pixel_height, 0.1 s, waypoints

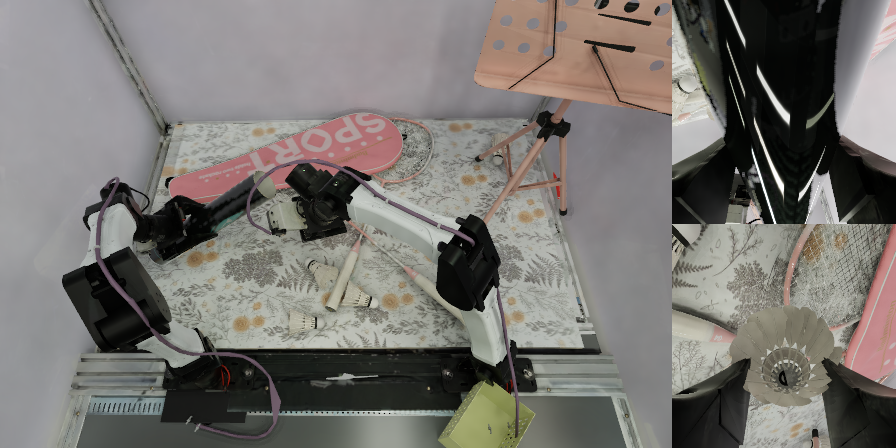R -39 818 497, -27 91 31, -25 -38 89, 48. L -325 819 490, 48 77 41, -34 -27 90, 66. Camera 955, -2 86 51, 100 3 0

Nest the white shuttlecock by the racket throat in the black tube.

R324205182511542531480 L206223135500501500459
